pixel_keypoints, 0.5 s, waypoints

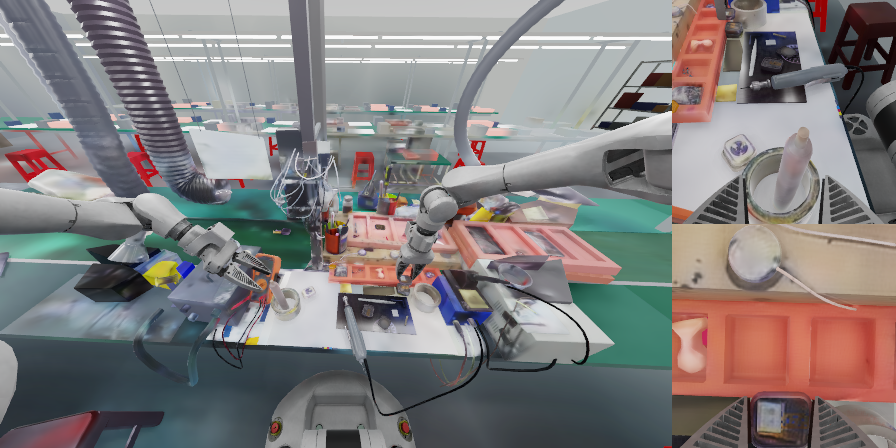R 263 198 713, -1 76 65, 100 3 -1, 43. L -233 174 590, 72 62 33, -12 57 -81, 54. Base. Camera 655, 1 -80 -61

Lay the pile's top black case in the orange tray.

R582541522565572519579573518 L392551500420600493432567506
